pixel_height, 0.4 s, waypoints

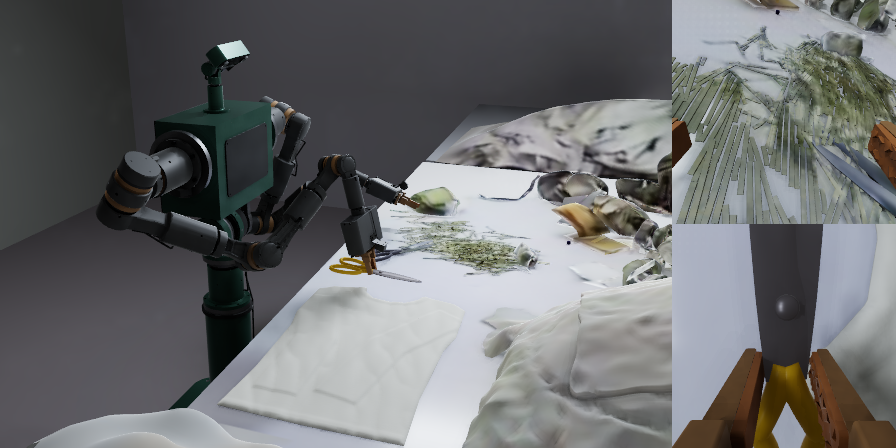R 92 757 1742, 24 96 -12, -43 -1 -90, 18. L 244 724 2157, 89 35 -30, -21 -26 -94, 72. Camera 815, 0 34 94, 100 0 0

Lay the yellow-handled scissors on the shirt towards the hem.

R362257138501497499482 L414205091
